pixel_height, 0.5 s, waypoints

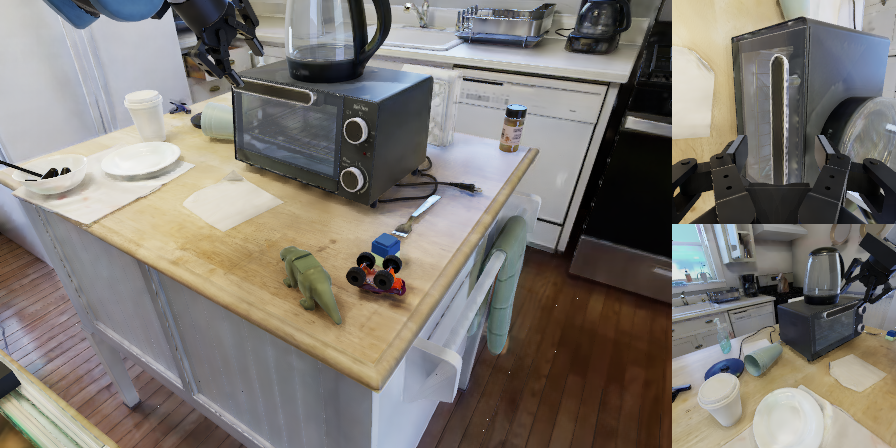R -160 168 767, 34 82 46, 49 -58 66, 60. Camera 419, -1 55 84, 100 2 0

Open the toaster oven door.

R253075230500500500468
